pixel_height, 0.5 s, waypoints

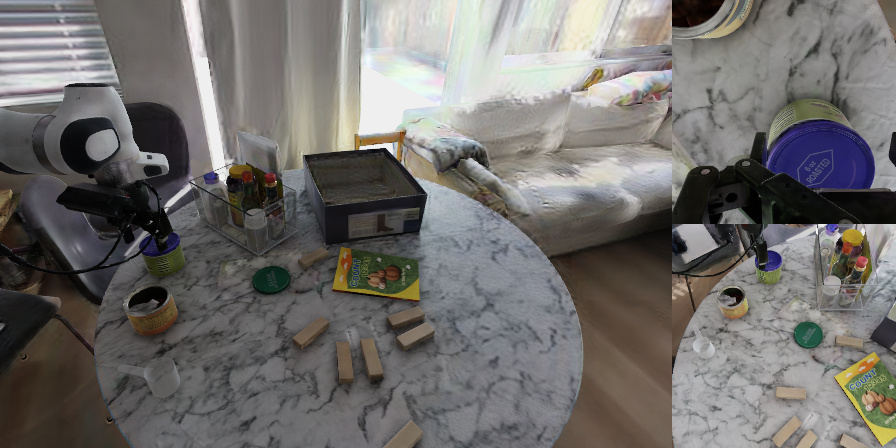R -411 517 639, 2 100 -5, -94 4 35, 90. Camera 592, 1 58 82, 100 -1 0

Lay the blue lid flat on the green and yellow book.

R155249057500500500500
